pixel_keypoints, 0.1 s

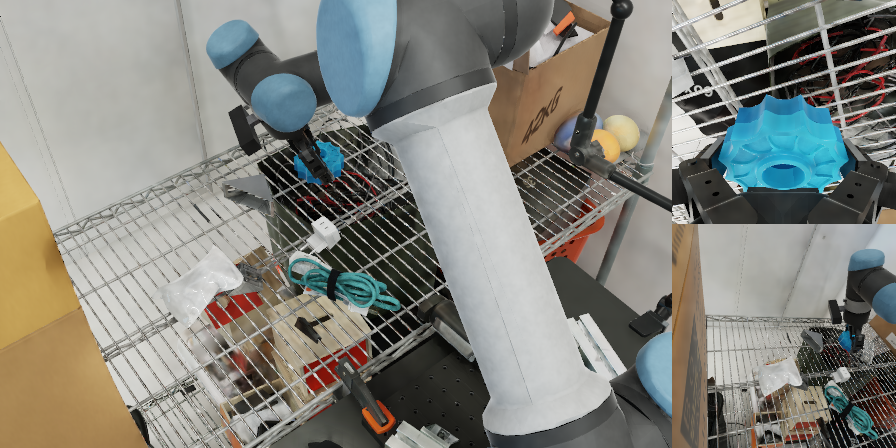R -27 -105 1251, 42 53 74, -31 -68 66, 79. Camera 897, 0 -70 -72

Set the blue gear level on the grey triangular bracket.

R385349492428429505418398484
